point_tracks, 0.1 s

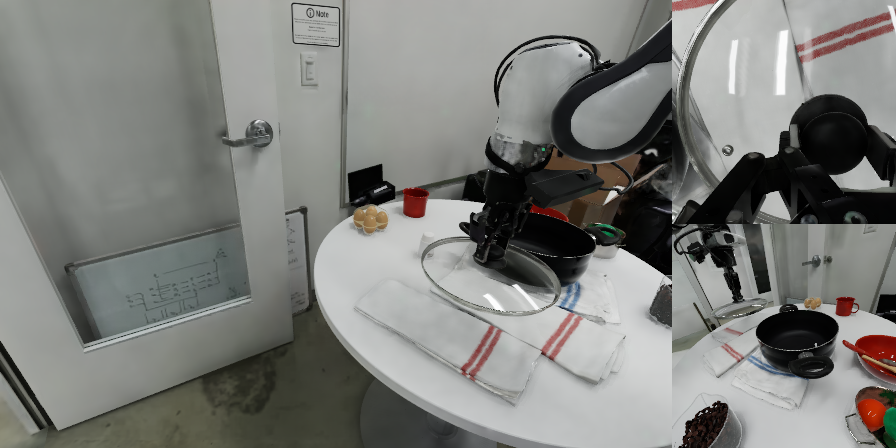R 289 54 611, 0 89 46, -88 21 -42, 46. Camera 493, 1 -89 -46
0: (505.5, 192.8, 0.557)
1: (502.2, 248.3, 0.625)
2: (477.9, 257.1, 0.598)

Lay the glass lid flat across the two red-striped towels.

0: (497.2, 229.7, 0.593)
1: (487.9, 281.0, 0.653)
2: (478.5, 284.8, 0.642)
